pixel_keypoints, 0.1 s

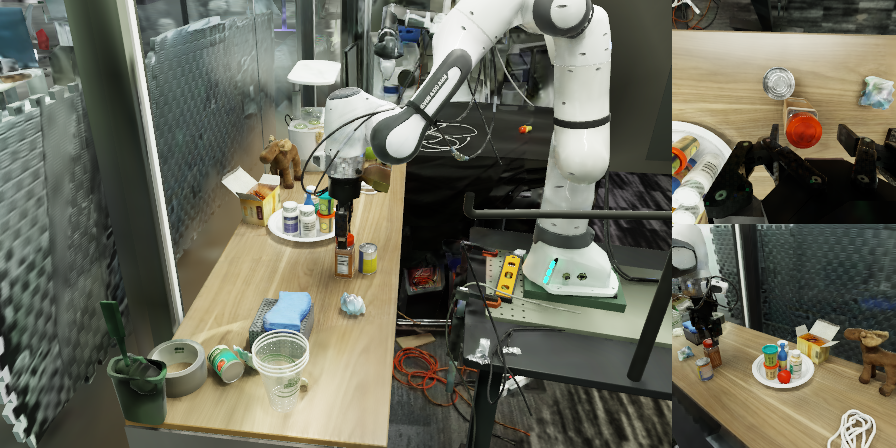R 19 36 1330, 1 89 45, -12 45 -88, 71. Camera 769, 0 -88 -48

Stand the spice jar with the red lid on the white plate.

R510453503511510502507537507
